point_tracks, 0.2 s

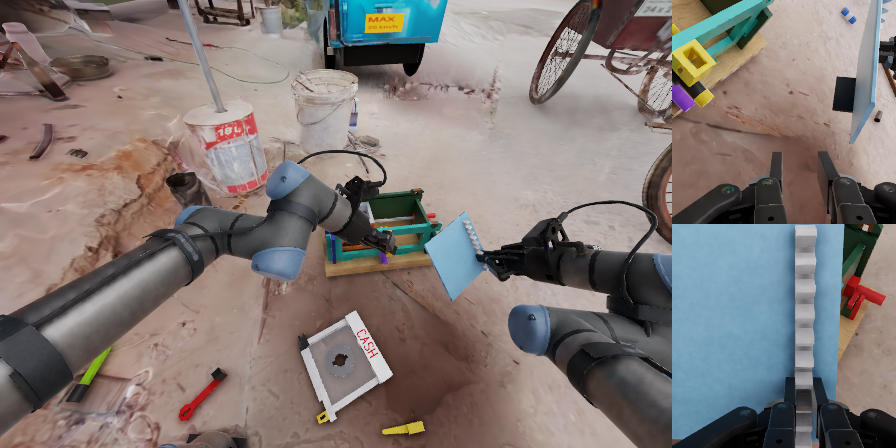R 385 85 611, -38 0 93, 79 -52 32, 13. L 126 61 572, 70 44 56, 61 4 -79, 26. Camera 750, -3 -66 -75
0: (537.5, 263.4, 0.500)
1: (479.8, 260.0, 0.606)
2: (487.2, 252.9, 0.616)
10: (355.4, 227.8, 0.505)
11: (395.3, 249.9, 0.554)
12: (380.6, 247.7, 0.591)

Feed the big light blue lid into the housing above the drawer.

0: (534.6, 269.3, 0.483)
1: (475.2, 261.0, 0.587)
2: (479.7, 256.2, 0.594)
10: (374.5, 240.0, 0.485)
11: (418.6, 263.3, 0.520)
12: (403.3, 259.6, 0.560)
